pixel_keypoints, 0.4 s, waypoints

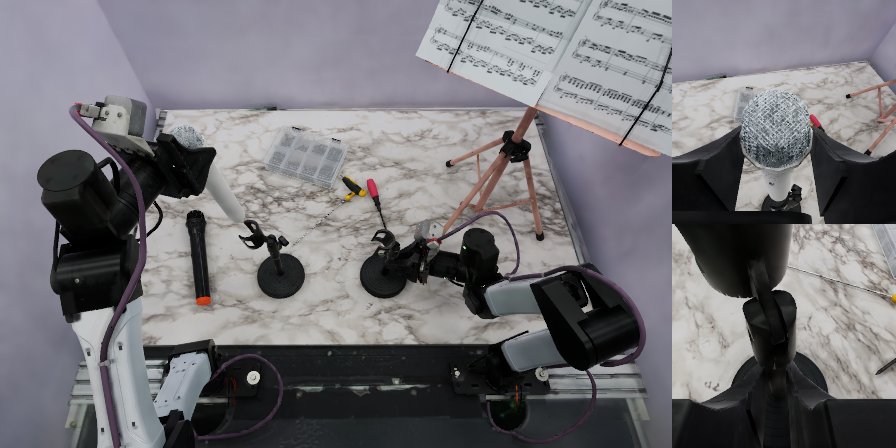R 120 81 954, -94 -19 28, 30 -83 47, 16. L -215 -114 649, 36 -78 52, 92 20 -34, 51. Camera 963, 0 -50 -87

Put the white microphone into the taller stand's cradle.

R609574502554562509556551502 L314483514365393520351388497
